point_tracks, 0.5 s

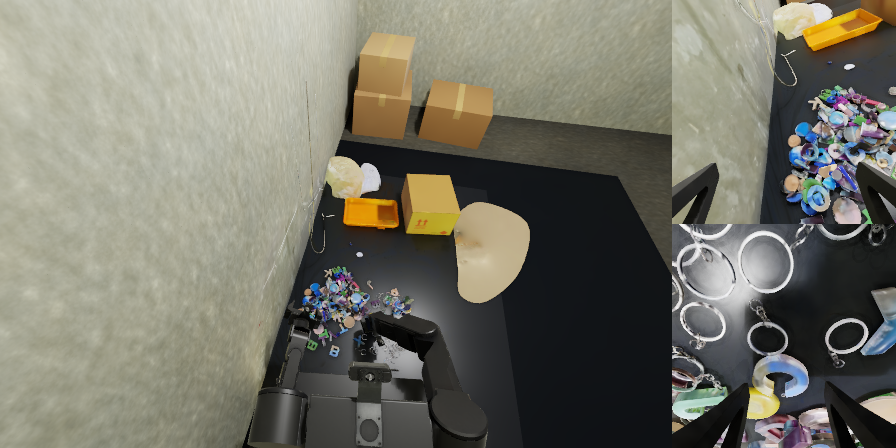R 169 499 1445, -6 48 87, -95 23 -19, 56. L -130 346 1242, 5 -47 88, 94 32 12, 99. Camera 1472, 0 -62 -79
0: (374.7, 321.3, 1.340)
1: (377.7, 323.7, 1.452)
2: (363.2, 328.4, 1.438)
10: (300.7, 328.7, 1.137)
11: (318.6, 310.3, 1.249)
12: (291.6, 302.2, 1.236)

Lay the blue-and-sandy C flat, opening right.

0: (375.2, 322.0, 1.342)
1: (378.2, 324.2, 1.455)
2: (363.6, 329.1, 1.440)
